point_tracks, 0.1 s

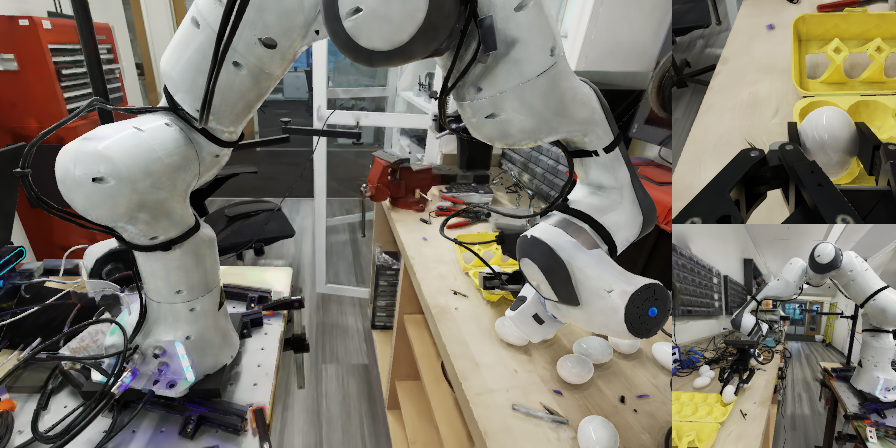R 334 112 766, -10 3 99, 99 0 10, 44. Camera 497, 2 -90 -44
0: (529.6, 284.7, 0.647)
1: (479.4, 277.1, 0.763)
2: (508.0, 276.5, 0.769)

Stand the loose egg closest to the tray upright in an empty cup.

0: (530.5, 292.4, 0.655)
1: (484.0, 283.7, 0.772)
2: (506.2, 282.7, 0.777)
